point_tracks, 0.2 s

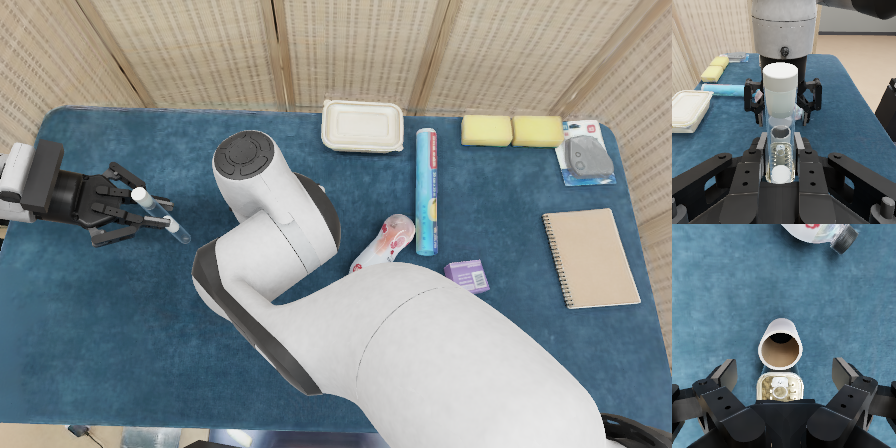R -102 34 767, 0 34 94, 1 94 -34, 85. L -277 -17 646, 90 17 41, -2 94 -35, 21. Camera 868, 1 -34 -94
0: (271.2, 219.4, 0.654)
1: (281.7, 215.7, 0.785)
2: (279.6, 269.9, 0.749)
10: (69.2, 197.6, 0.598)
11: (156.2, 225.2, 0.639)
12: (160.7, 201.0, 0.653)

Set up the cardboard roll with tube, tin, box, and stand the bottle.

0: (310.3, 224.7, 0.653)
1: (312.9, 220.1, 0.784)
2: (314.2, 274.5, 0.748)
10: (69.2, 197.7, 0.598)
11: (157.4, 219.0, 0.643)
12: (159.6, 207.0, 0.650)
